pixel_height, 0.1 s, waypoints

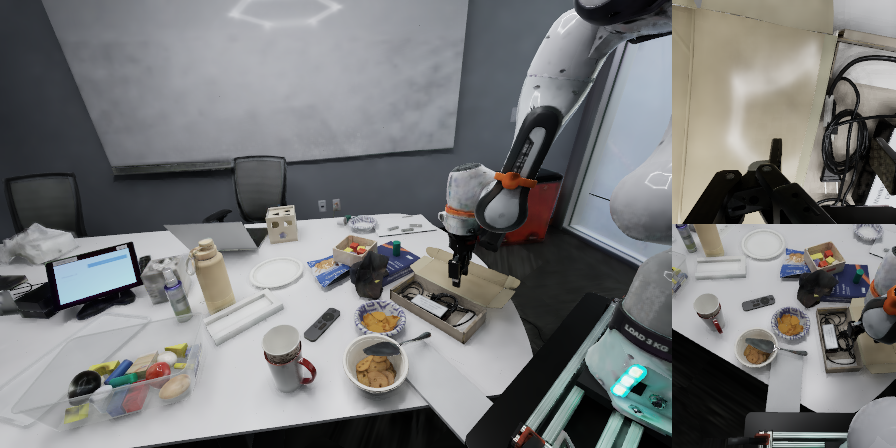R 339 519 678, 7 100 -1, -64 3 -77, 66. Camera 626, -3 41 91, 100 7 0

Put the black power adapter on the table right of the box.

R446283091497502502452
